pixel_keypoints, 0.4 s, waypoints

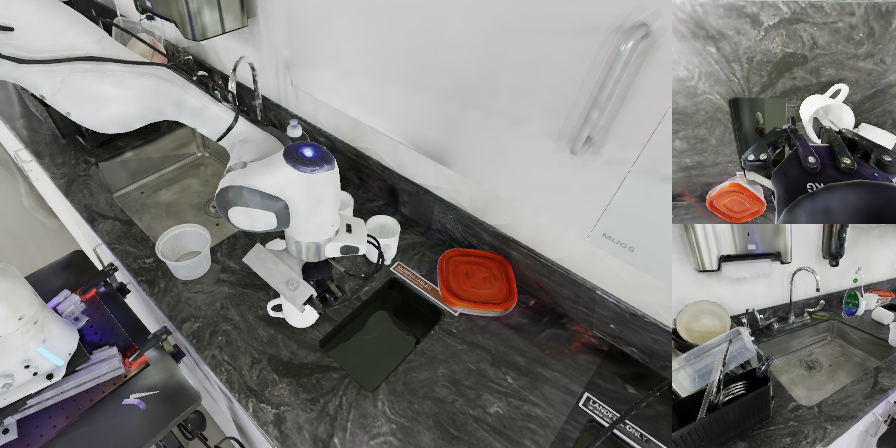R -42 149 826, -1 71 71, -71 -50 49, 32. Camera 924, 1 -70 -71

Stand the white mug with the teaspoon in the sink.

R475561510487633508466607511
